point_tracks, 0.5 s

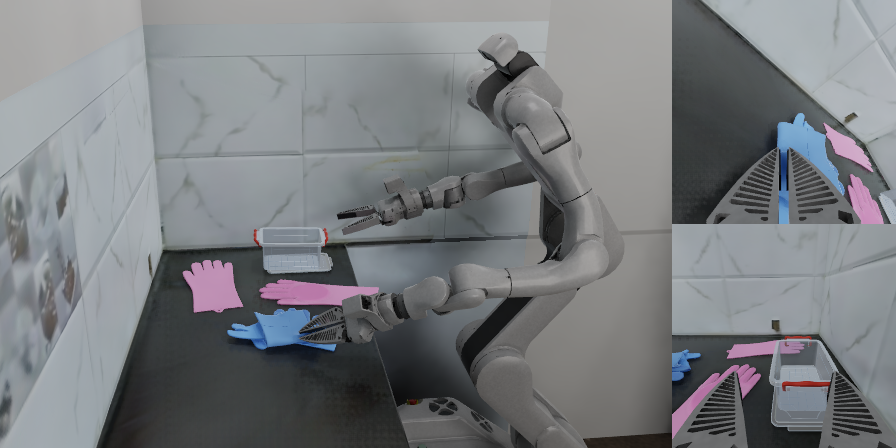R 20 -2 2126, -96 28 -1, -11 -34 93, 119. L -70 259 1687, -87 31 39, -11 -88 46, 8. Camera 872, 0 -94 -34
0: (382.0, 211.8, 2.127)
1: (345.8, 231.5, 2.061)
2: (340.2, 215.5, 2.191)
10: (350.9, 321.4, 1.640)
11: (305.3, 329.0, 1.693)
12: (306.5, 340.5, 1.680)

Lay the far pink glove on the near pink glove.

0: (366.1, 209.8, 2.071)
1: (328.2, 227.8, 2.046)
2: (325.9, 221.3, 2.096)
10: (350.6, 320.9, 1.640)
11: (304.6, 323.7, 1.698)
12: (306.6, 344.8, 1.674)
